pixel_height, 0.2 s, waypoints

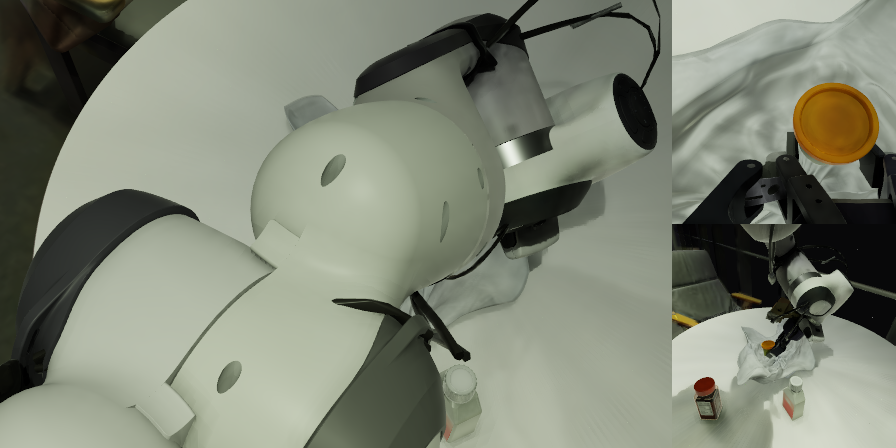R 66 875 499, -54 82 17, 30 0 95, 42. Camera 907, 0 87 49, 100 0 0

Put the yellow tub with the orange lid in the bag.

R392219035499499500460
